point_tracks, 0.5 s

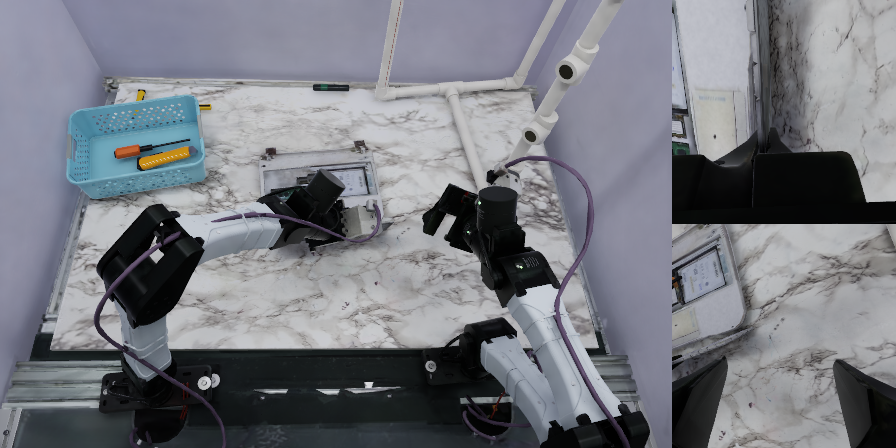R 220 -4 934, -12 -44 89, 92 30 27, 88. L -8 17 1026, 50 9 86, 14 97 -18, 4. Camera 964, 4 -48 -87
0: (471.8, 252.5, 0.828)
1: (425.0, 213.4, 0.920)
2: (472.5, 229.9, 0.949)
10: (300.3, 227.6, 0.923)
11: (332.9, 237.5, 1.024)
12: (331.4, 226.7, 1.028)

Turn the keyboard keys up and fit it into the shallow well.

0: (471.8, 252.6, 0.828)
1: (425.1, 213.5, 0.920)
2: (472.6, 230.0, 0.949)
10: (299.9, 232.8, 0.921)
11: (332.1, 245.3, 1.021)
12: (331.0, 236.2, 1.026)
